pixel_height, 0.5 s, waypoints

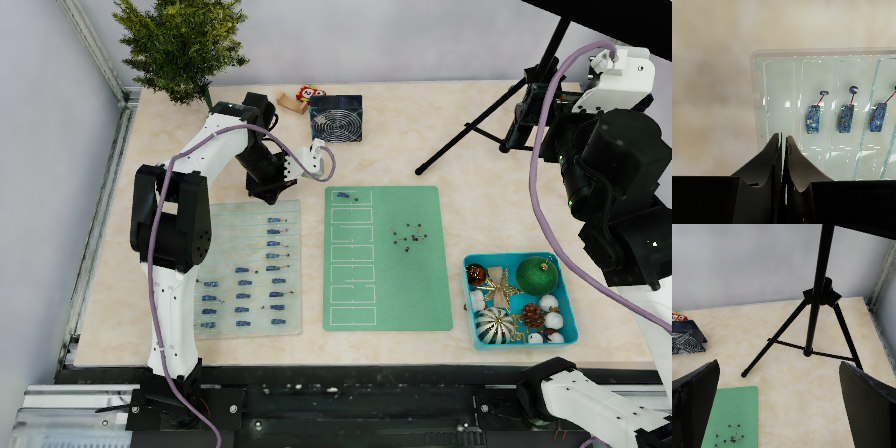R 282 535 469, 7 11 99, 100 4 -8, 86. L -154 911 571, 37 93 -3, 5 -5 -100, 5. Camera 959, -2 87 49, 100 2 0

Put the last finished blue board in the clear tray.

R555110424500500500500 L273198045503500497501
